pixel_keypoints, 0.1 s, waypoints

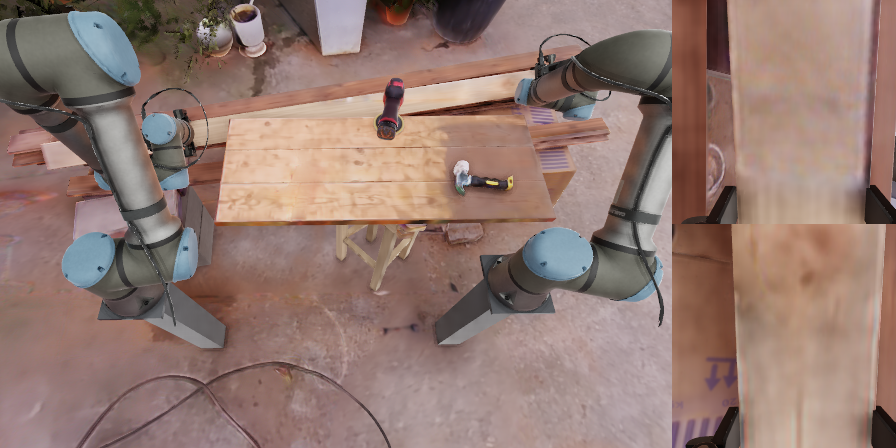R 709 -510 1352, -13 -19 97, -16 -97 -21, 82. L -477 -293 1239, -13 -19 97, -16 -97 -20, 82. Camera 1667, 0 -45 -89

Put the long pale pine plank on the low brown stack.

R719291504697312501695286507 L348376506356364509360391502
